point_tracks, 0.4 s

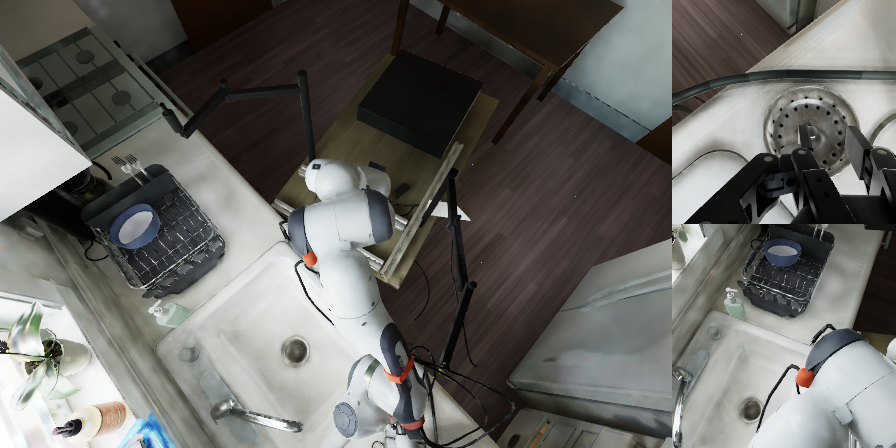R 223 534 949, 59 31 74, 3 91 -41, 31. Camera 1131, 0 -39 -92
0: (392.4, 408.0, 0.860)
1: (409.8, 393.5, 0.960)
2: (412.0, 413.3, 0.939)

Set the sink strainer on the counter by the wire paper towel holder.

0: (369.3, 400.1, 0.807)
1: (385.9, 379.6, 0.917)
2: (389.9, 407.9, 0.889)
